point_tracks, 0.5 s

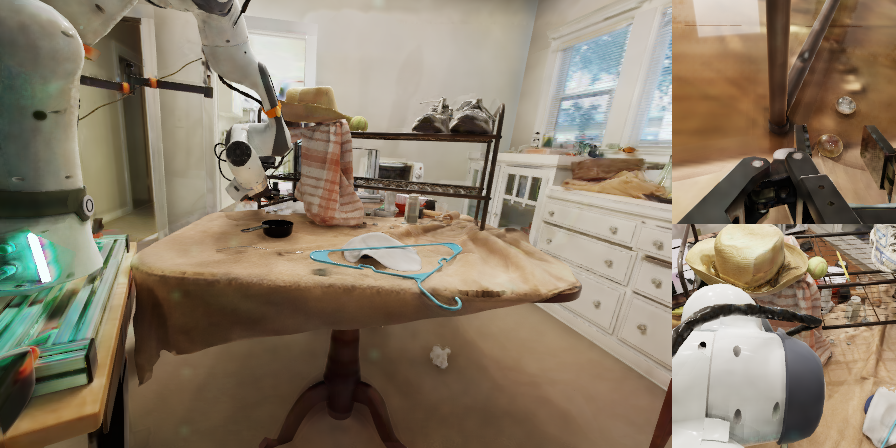R -265 -83 1146, -2 30 95, 100 5 0, 34. Camera 256, 6 -97 -24
0: (257.7, 188.3, 1.032)
1: (257.7, 201.3, 1.146)
2: (272.2, 202.0, 1.146)

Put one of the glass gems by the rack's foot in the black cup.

0: (261.0, 197.8, 1.066)
1: (260.8, 209.7, 1.181)
2: (274.9, 210.6, 1.180)
